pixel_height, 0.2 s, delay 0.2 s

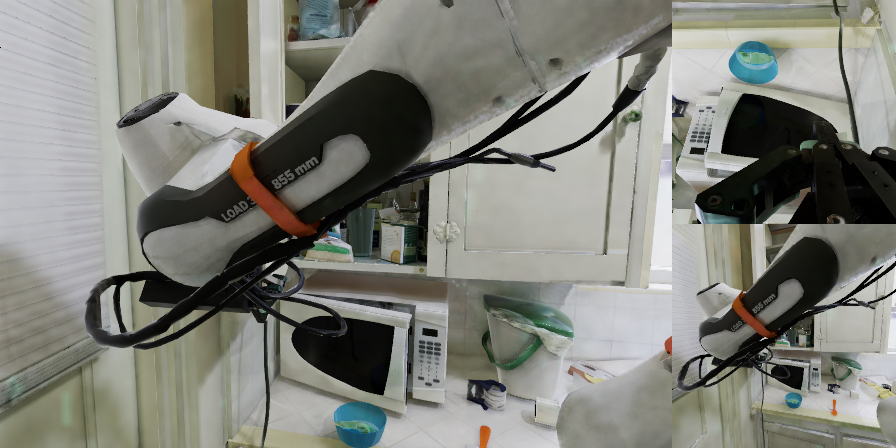R -115 203 558, 21 80 56, -96 6 27, 0. Camera 568, 0 11 99, 100 -1 0

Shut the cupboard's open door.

R231299377501499505499
